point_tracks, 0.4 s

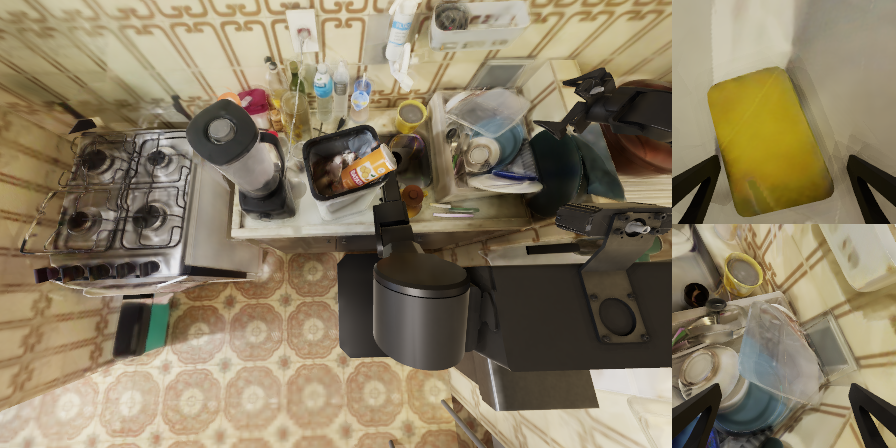R 576 -320 579, -38 -54 76, 42 -83 -37, 98. L 135 -207 1001, -19 -5 98, 90 -41 16, 98. Camera 822, 0 -24 -97
0: (613.3, 110.0, 0.488)
1: (535.9, 125.7, 0.601)
2: (571.1, 80.0, 0.557)
10: (374.9, 174.5, 0.884)
11: (376.4, 174.2, 1.010)
12: (354.0, 184.0, 0.992)

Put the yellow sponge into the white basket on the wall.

0: (613.1, 110.1, 0.488)
1: (535.6, 125.9, 0.601)
2: (571.1, 79.8, 0.557)
10: (373.8, 177.1, 0.898)
11: (375.0, 175.7, 1.024)
12: (352.7, 185.7, 1.005)
